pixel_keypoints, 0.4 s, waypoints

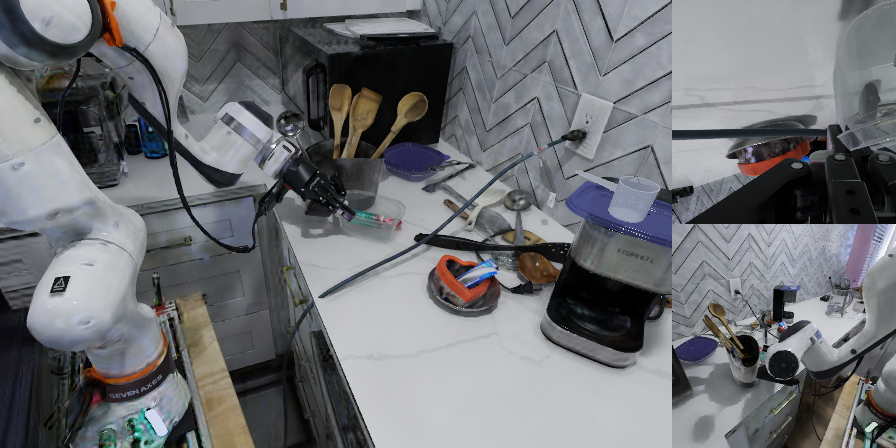R 29 -21 908, 78 62 4, 49 -66 56, 6. Camera 574, -1 -82 -57

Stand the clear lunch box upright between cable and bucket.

R470442504510496503515487499
